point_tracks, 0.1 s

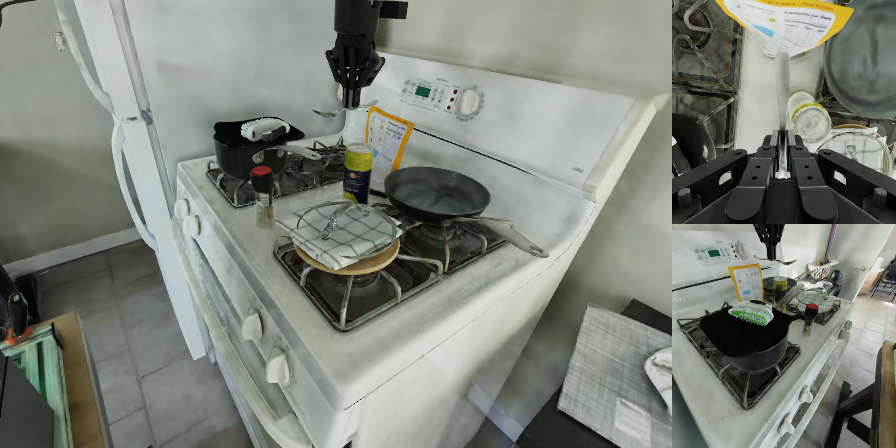R 29 -238 622, -4 84 55, 69 42 -59, 6. Camera 373, 4 -84 -55
0: (356.1, 24.3, 0.557)
1: (346.3, 96.9, 0.630)
2: (356.2, 99.7, 0.615)

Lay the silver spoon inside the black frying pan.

0: (417.4, 39.7, 0.538)
1: (401.4, 113.2, 0.609)
2: (410.3, 115.6, 0.597)
